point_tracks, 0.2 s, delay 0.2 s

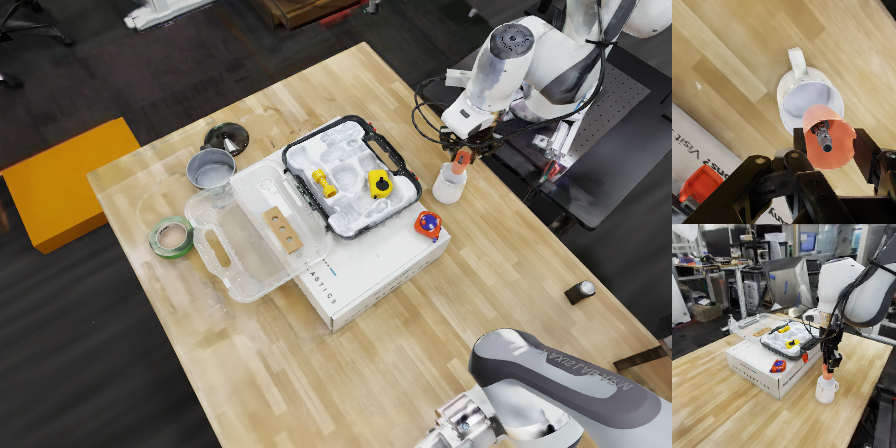R 292 -154 1056, 2 42 91, 99 14 -8, 40. Camera 1027, 0 -46 -89
0: (476.2, 125.2, 0.947)
1: (449.6, 155.6, 1.058)
2: (475.8, 158.9, 1.053)

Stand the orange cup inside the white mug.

0: (474.2, 124.1, 0.955)
1: (450.5, 156.6, 1.064)
2: (470.0, 158.9, 1.061)
